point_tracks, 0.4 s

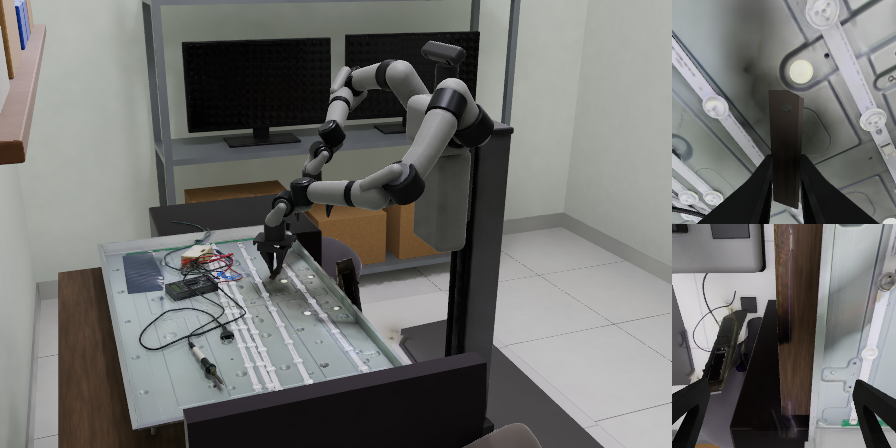R -68 -26 2105, 1 93 36, -95 12 -29, 89. L -161 121 1908, -1 94 35, 98 8 -18, 17. Camera 859, 0 -94 -34
0: (311.9, 175.9, 2.062)
1: (330.5, 213.0, 2.121)
2: (294.8, 217.4, 2.089)
10: (274.6, 227.2, 1.865)
11: (282.1, 270.1, 1.904)
12: (268.7, 268.8, 1.911)

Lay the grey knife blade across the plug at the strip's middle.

10: (271.6, 230.9, 1.829)
11: (277.8, 275.7, 1.860)
12: (267.9, 272.3, 1.880)
